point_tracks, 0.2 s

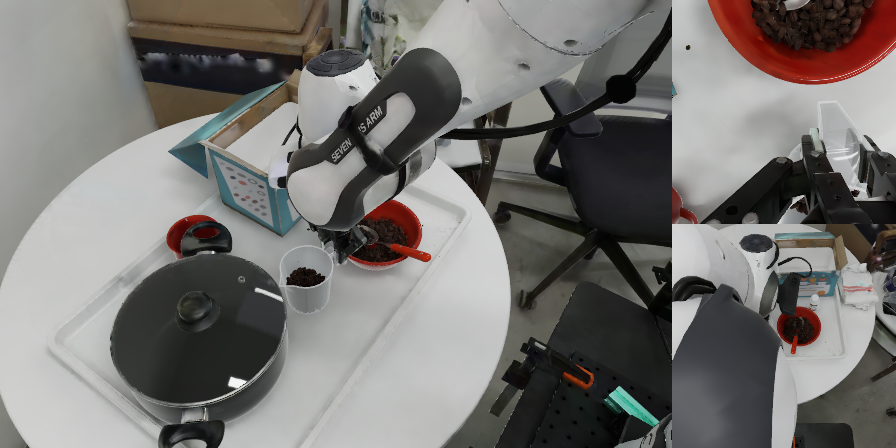R -4 47 834, 0 67 74, 69 53 -48, 24. Camera 749, 0 -67 -74
0: (333.4, 200.2, 0.745)
1: (324.4, 245.5, 0.844)
2: (343.2, 260.8, 0.823)

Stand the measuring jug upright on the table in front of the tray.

0: (344.5, 212.5, 0.709)
1: (339.4, 262.2, 0.803)
2: (347.6, 270.4, 0.792)
